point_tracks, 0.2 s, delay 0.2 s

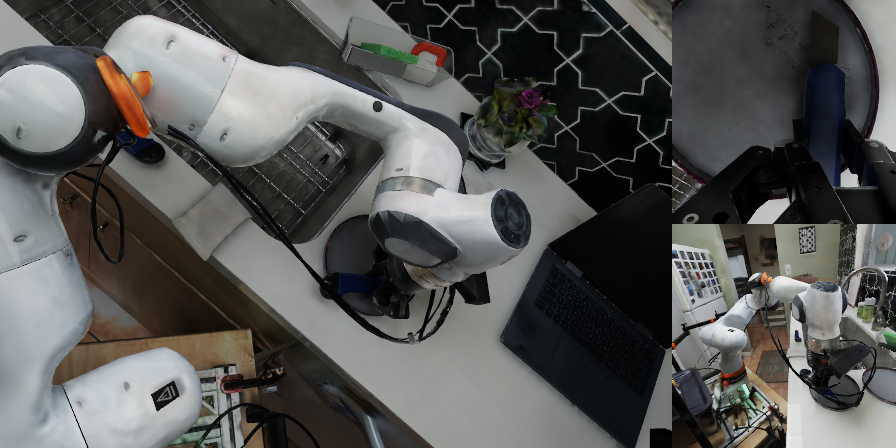R 60 101 935, -40 31 86, 4 95 -32, 30. Camera 856, 38 -32 -87
0: (410.2, 267.6, 0.831)
1: (371.7, 270.8, 0.943)
2: (373.5, 301.0, 0.927)

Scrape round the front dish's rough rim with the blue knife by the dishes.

0: (411.0, 271.8, 0.835)
1: (374.5, 283.9, 0.943)
2: (374.7, 296.0, 0.936)
